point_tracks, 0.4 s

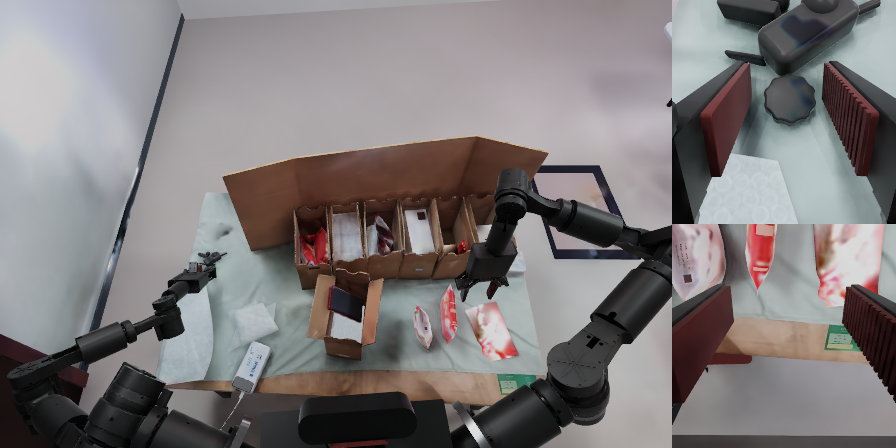R 380 195 1095, 7 63 77, 100 -9 -2, 63. L -463 159 1444, 1 -15 99, 100 -3 -1, 41. Camera 1300, -3 -55 -84
0: (485.6, 271.8, 1.002)
1: (460.8, 297.0, 1.096)
2: (491.5, 294.4, 1.094)
10: (194.8, 277.9, 1.325)
11: (215.1, 268.2, 1.443)
12: (198.1, 268.7, 1.444)

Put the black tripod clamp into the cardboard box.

0: (485.5, 271.9, 1.002)
1: (460.6, 297.0, 1.096)
2: (491.6, 294.4, 1.094)
10: (195.3, 277.6, 1.325)
11: (211.9, 268.0, 1.443)
12: (202.4, 268.3, 1.444)
